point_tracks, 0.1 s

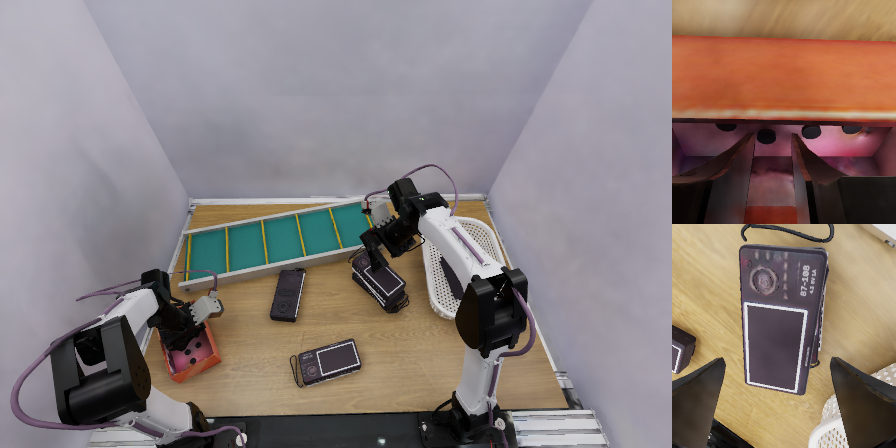R 132 98 860, -40 44 80, 71 -40 58, 86. L -422 323 858, 13 57 81, 56 63 -54, 29. Camera 887, -1 -62 -78
0: (409.3, 242.3, 0.764)
1: (371.3, 268.6, 0.830)
2: (395.2, 250.8, 0.891)
10: (157.3, 327.6, 0.761)
11: (185.8, 348.3, 0.845)
12: (180.5, 333.6, 0.871)

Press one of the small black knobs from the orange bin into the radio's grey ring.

0: (409.9, 246.7, 0.763)
1: (374.7, 273.0, 0.837)
2: (401.2, 255.6, 0.890)
10: (157.6, 327.5, 0.762)
11: (185.9, 347.3, 0.848)
12: (180.7, 332.8, 0.873)
